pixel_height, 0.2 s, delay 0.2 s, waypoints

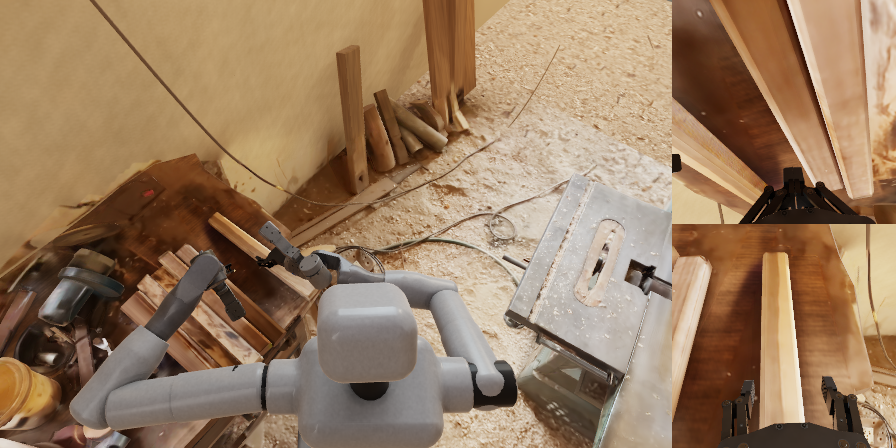R -235 1085 578, -64 54 55, 62 -5 78, 65. L -357 1069 484, -18 92 34, -84 4 -54, 0. Camera 1194, -2 85 53, 100 2 0

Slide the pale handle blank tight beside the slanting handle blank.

R302244129500500500507 L238258125500500500500
